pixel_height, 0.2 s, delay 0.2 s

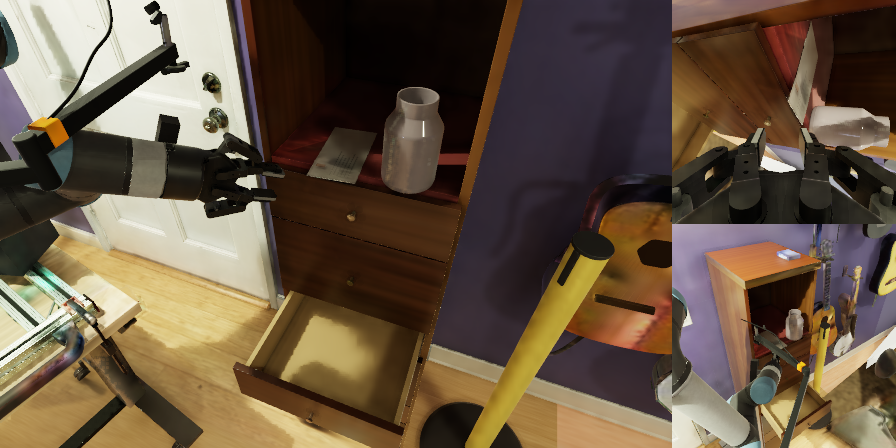R -108 374 511, 83 42 38, 39 -91 15, 34. Camera 418, -1 67 74, 100 1 0

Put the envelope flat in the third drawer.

R276172055498497498499
